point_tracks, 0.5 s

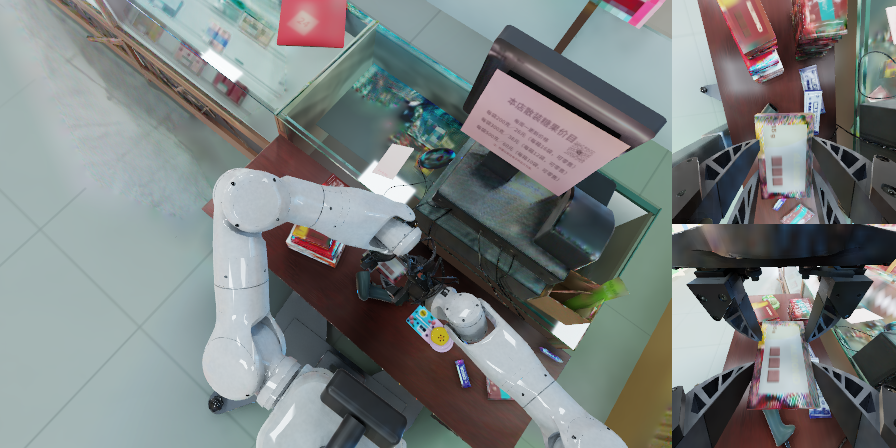R 157 124 1060, -55 -36 75, 72 -66 21, 68. L 122 85 1064, 0 29 96, 72 -66 20, 70. Camera 1276, 0 -30 -95
0: (425.5, 291.3, 0.970)
1: (382.4, 280.6, 1.051)
2: (404.7, 258.5, 1.069)
10: (385.8, 244.6, 0.949)
11: (392.0, 244.3, 1.073)
12: (369.0, 266.5, 1.055)

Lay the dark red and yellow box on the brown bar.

0: (425.5, 291.4, 0.970)
1: (385.3, 277.9, 1.053)
2: (401.8, 261.4, 1.067)
10: (386.1, 244.3, 0.944)
11: (394.1, 242.2, 1.069)
12: (367.3, 268.2, 1.048)
